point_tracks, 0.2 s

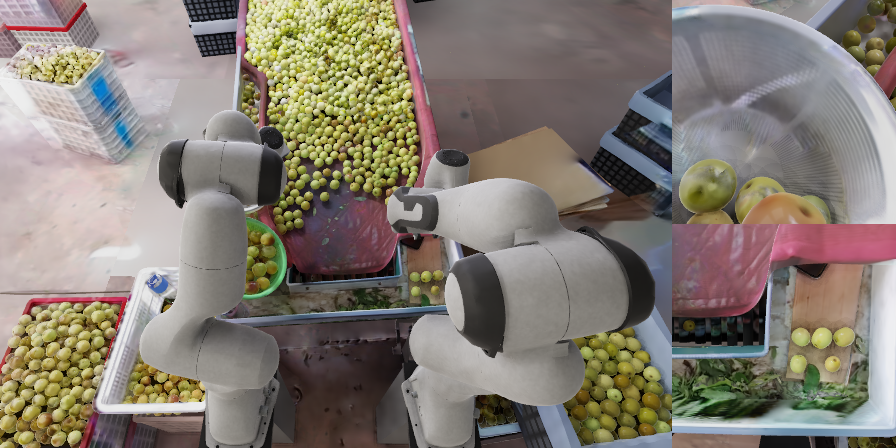R 241 28 1059, -1 60 80, 100 -5 5, 37. L -261 -174 1319, -32 20 93, 72 -58 37, 32. Camera 1242, 2 -54 -84
0: (436.1, 206.1, 0.963)
1: (416.2, 235.2, 1.058)
2: (437.1, 234.1, 1.061)
10: (262.3, 159.0, 1.207)
11: (263.3, 167.4, 1.328)
12: (250.8, 175.8, 1.309)

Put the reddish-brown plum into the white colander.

0: (436.2, 206.1, 0.963)
1: (416.0, 235.2, 1.058)
2: (437.4, 234.1, 1.061)
10: (252.9, 160.4, 1.220)
11: (254.6, 167.8, 1.341)
12: (242.3, 175.2, 1.324)
